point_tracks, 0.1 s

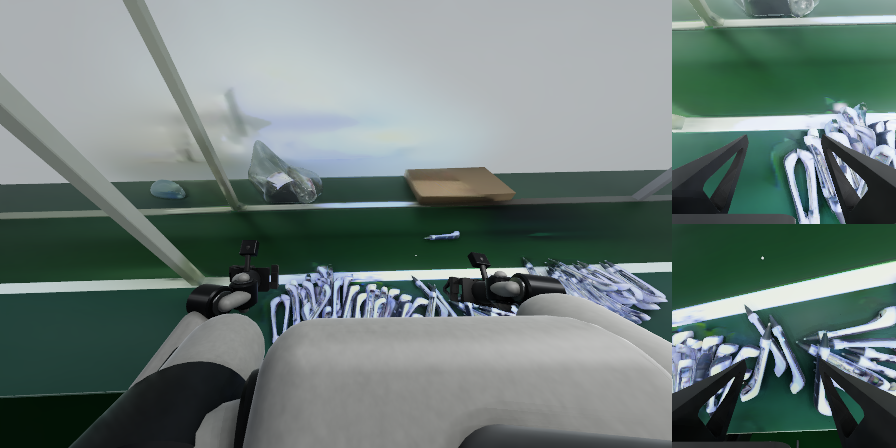R 394 216 598, -4 33 94, 99 16 -1, 88. L -235 153 603, -1 0 100, 100 -1 1, 89. Base. Camera 701, -1 -70 -71
0: (490.8, 292.4, 0.485)
1: (443.0, 289.0, 0.598)
2: (476.7, 294.7, 0.597)
10: (245.0, 283.6, 0.483)
11: (279.7, 271.4, 0.604)
12: (245.5, 271.8, 0.603)
base: (0.000, 0.000, 0.000)

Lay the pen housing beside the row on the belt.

10: (245.0, 283.6, 0.483)
11: (279.6, 271.4, 0.604)
12: (245.5, 271.9, 0.603)
base: (0.007, 0.007, 0.001)
